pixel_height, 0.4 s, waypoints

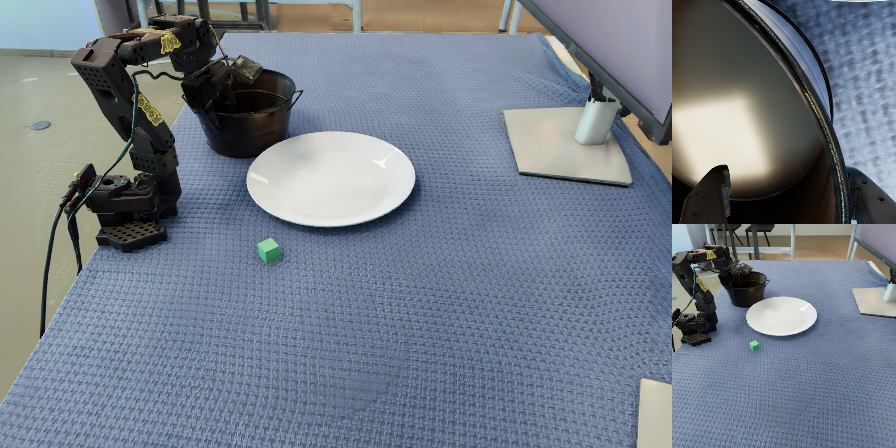R -181 392 747, 10 98 18, -38 20 -90, 41. Camera 461, -1 63 78, 100 2 0

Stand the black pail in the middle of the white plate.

R221119069500500500459
